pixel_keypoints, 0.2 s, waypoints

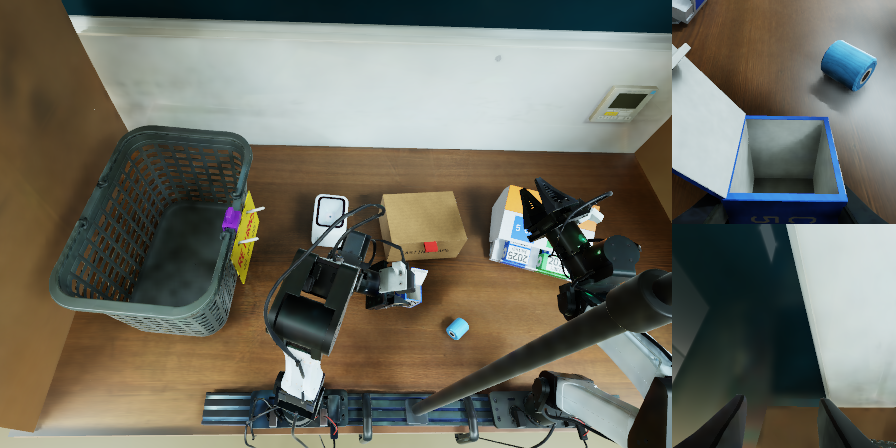R 388 -68 785, -38 -87 32, -27 44 86, 38. L 161 165 939, 83 31 46, -6 87 -49, 42. Camera 940, 4 -54 -84

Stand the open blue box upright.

R729529501707436497685461504 L523602528565638517566606516
